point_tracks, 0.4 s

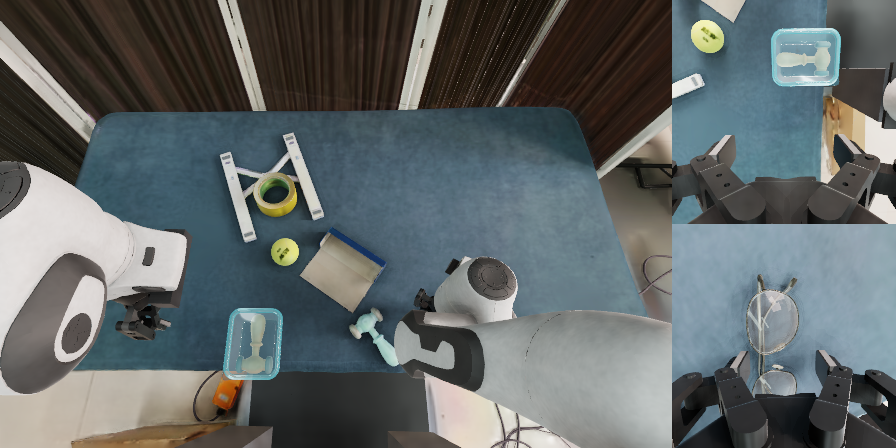R 229 213 827, 1 41 91, 83 50 -24, 58. L -260 108 570, 1 40 92, -2 92 -40, 85. Camera 870, 0 -39 -92
0: (452.0, 307.4, 0.718)
1: (422.0, 308.8, 0.837)
2: (453.0, 328.0, 0.818)
10: (128.1, 272.1, 0.459)
11: (161.8, 328.1, 0.549)
12: (175.5, 261.1, 0.590)

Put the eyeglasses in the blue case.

0: (450.0, 306.5, 0.723)
1: (420.1, 306.9, 0.842)
2: (450.6, 326.4, 0.824)
